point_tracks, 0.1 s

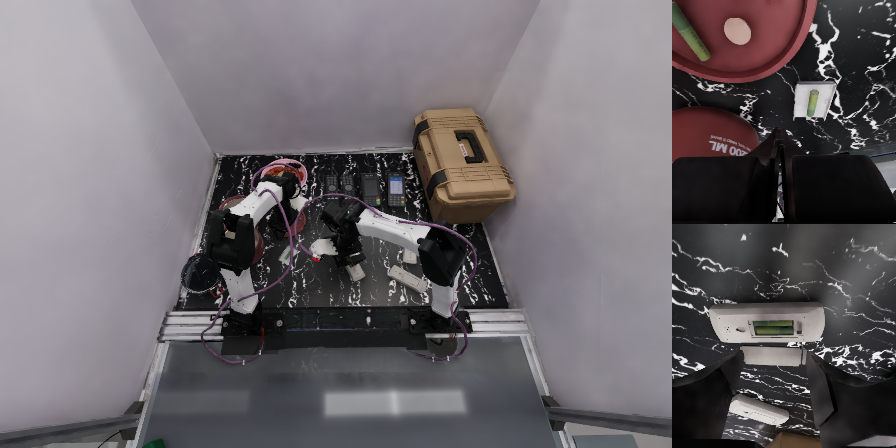R 49 106 960, -16 59 79, -42 -77 48, 61. L -196 45 999, -2 54 84, 86 44 -27, 0. Camera 952, 0 -50 -86
0: (358.0, 235.5, 0.865)
1: (355.5, 264.6, 0.940)
2: (345.0, 245.3, 0.980)
10: (275.9, 217.6, 0.898)
11: (283.5, 237.7, 0.996)
12: (279.1, 235.1, 1.001)

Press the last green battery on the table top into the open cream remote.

0: (356.2, 238.5, 0.879)
1: (353.8, 266.8, 0.954)
2: (343.8, 249.3, 0.991)
10: (275.7, 217.1, 0.895)
11: (283.4, 237.0, 0.994)
12: (278.9, 234.5, 0.999)
